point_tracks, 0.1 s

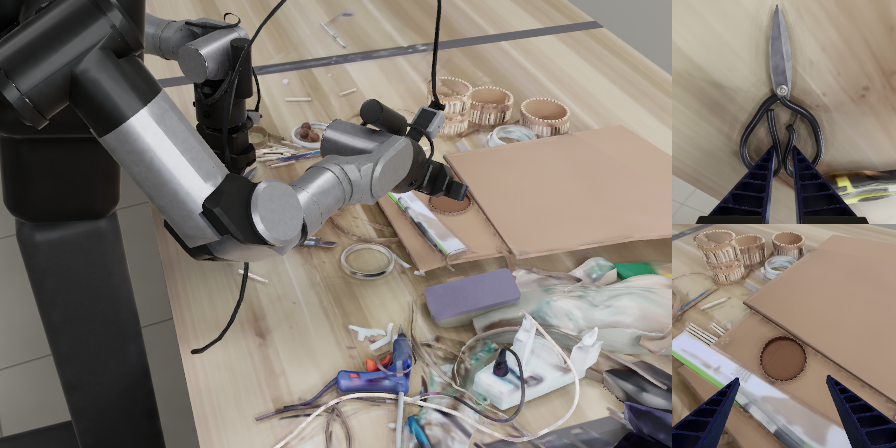R 174 -70 1408, 46 5 88, 83 34 -45, 89. L -204 -57 1527, 1 80 60, 90 25 -35, 21. Camera 891, 0 -80 -60
0: (410.4, 176.5, 1.302)
1: (409.7, 173.5, 1.433)
2: (465.8, 193.5, 1.383)
10: (221.1, 138.0, 1.455)
11: (236.2, 196.2, 1.520)
12: (217.6, 190.9, 1.534)

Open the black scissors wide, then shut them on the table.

0: (410.4, 176.5, 1.302)
1: (409.6, 173.5, 1.433)
2: (465.8, 193.4, 1.383)
10: (209.5, 124.9, 1.458)
11: (220.7, 182.2, 1.527)
12: (211.6, 179.7, 1.534)
